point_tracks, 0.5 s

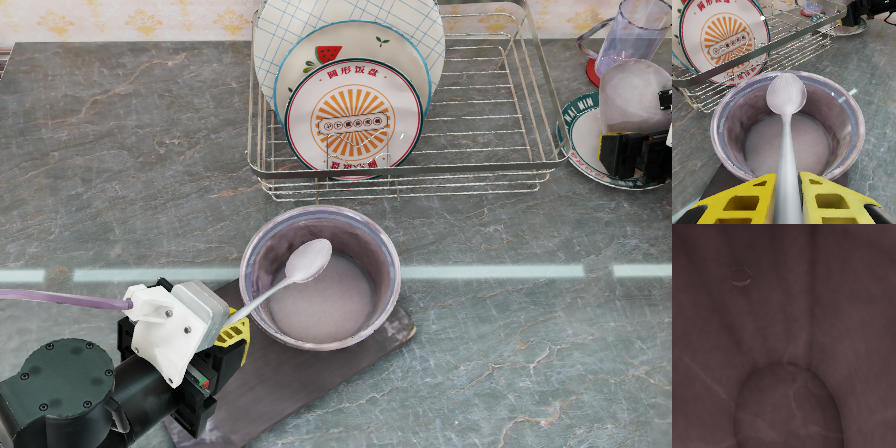R 417 -124 854, -22 -48 85, 97 -21 14, 79. L -96 92 565, 59 -42 69, 77 54 -33, 9. Camera 707, 0 -52 -85
0: (698.8, 170.1, 0.752)
1: (604.0, 141.4, 0.847)
2: (668.4, 128.1, 0.860)
10: (123.8, 406.3, 0.482)
11: (243.4, 333.9, 0.560)
12: (220.7, 315.0, 0.570)

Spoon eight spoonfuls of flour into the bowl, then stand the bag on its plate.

0: (697.3, 172.8, 0.754)
1: (615.4, 142.0, 0.852)
2: (653.2, 133.3, 0.860)
10: (123.7, 406.2, 0.483)
11: (239.9, 331.0, 0.561)
12: (224.3, 317.9, 0.568)
